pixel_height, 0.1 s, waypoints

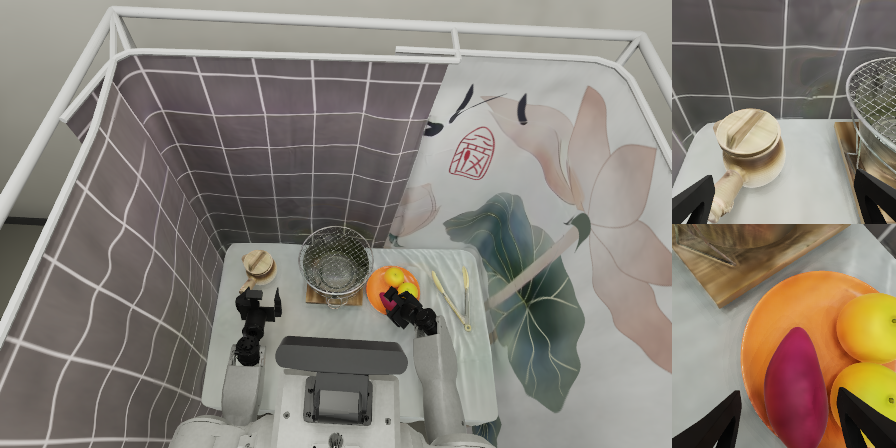R 221 1300 410, -36 78 51, 66 -17 73, 62. L -212 1162 408, 5 34 94, 100 0 -5, 89. Camera 1389, 1 87 49, 100 -2 0

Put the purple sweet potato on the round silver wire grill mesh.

R396304088498496500501 L262291225
